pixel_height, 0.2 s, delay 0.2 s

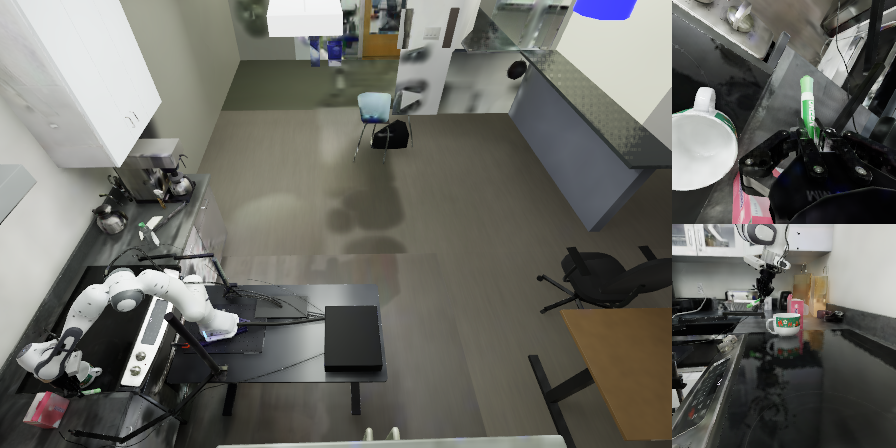R -1216 1726 449, 29 93 -23, 47 -35 -81, 17. Camera 1877, 0 75 66, 100 0 0

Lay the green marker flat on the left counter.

R090399116514577475483
